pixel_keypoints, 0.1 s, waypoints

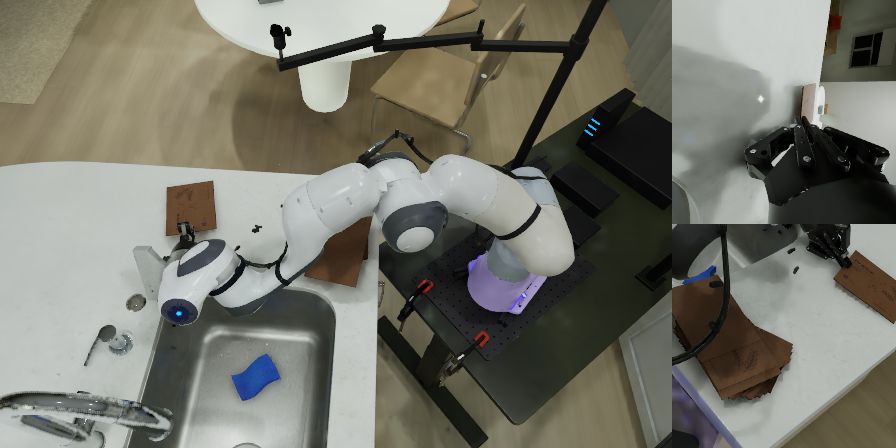R -369 21 1198, -21 -43 88, -8 -89 -45, 7. Camera 1039, 1 -55 -84

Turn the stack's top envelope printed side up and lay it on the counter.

R354549498358524500355504495
